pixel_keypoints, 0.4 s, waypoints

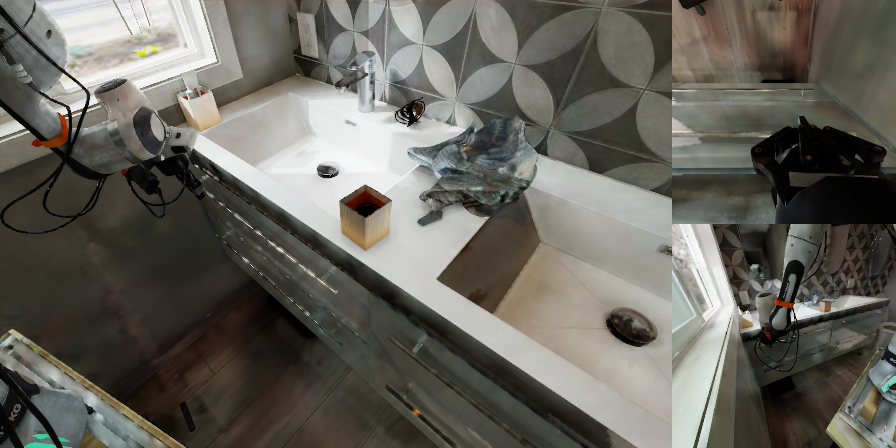R -384 -81 930, 20 58 79, -72 -46 52, 0. Camera 448, -6 -70 -71

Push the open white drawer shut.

R307404411344462404331446437
